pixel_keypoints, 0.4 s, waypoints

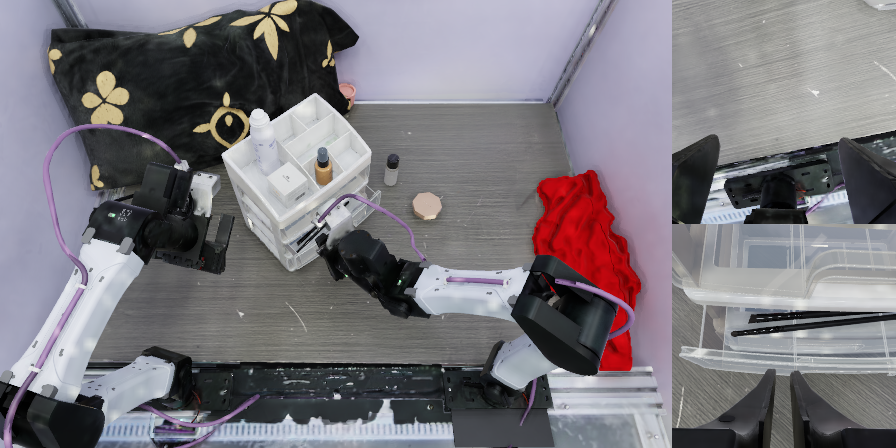R -22 48 954, -57 -40 72, 76 -58 28, 12. L -248 61 861, 12 10 99, 97 21 -13, 87. Camera 966, -1 -49 -87

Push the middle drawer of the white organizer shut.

R510557515467523508479508509 L333547500392561499336540500
